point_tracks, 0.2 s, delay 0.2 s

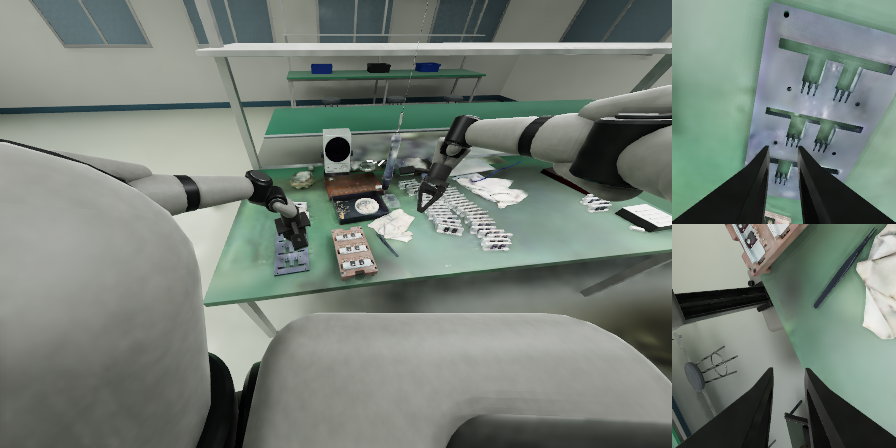R 265 -48 584, -35 90 26, 34 -14 93, 23. L -136 55 652, 1 70 71, -92 28 -26, 21. Base. Camera 567, 0 -70 -72
0: (440.0, 170.9, 0.554)
1: (421.8, 209.0, 0.565)
2: (420.6, 208.2, 0.604)
10: (290.4, 214.5, 0.567)
11: (291.1, 241.8, 0.647)
12: (302.5, 238.2, 0.658)
base: (0.000, 0.000, 0.000)

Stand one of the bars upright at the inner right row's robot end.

0: (440.0, 171.0, 0.554)
1: (421.7, 209.0, 0.564)
2: (420.6, 208.2, 0.605)
10: (296.7, 207.9, 0.554)
11: (298.4, 237.8, 0.631)
12: (308.5, 232.0, 0.647)
